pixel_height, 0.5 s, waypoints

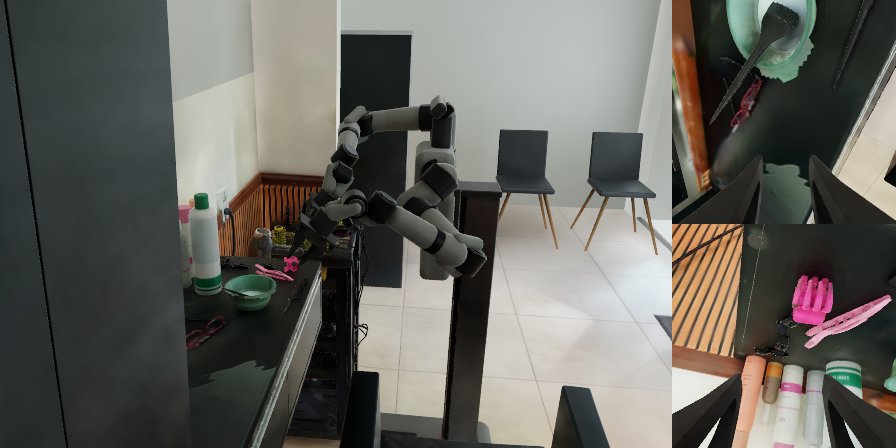R -94 592 1587, -59 81 4, 13 14 -98, 50. L -95 552 1278, -61 79 -5, 79 61 5, 30. Camera 891, 0 34 94, 100 0 0

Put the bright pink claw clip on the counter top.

done
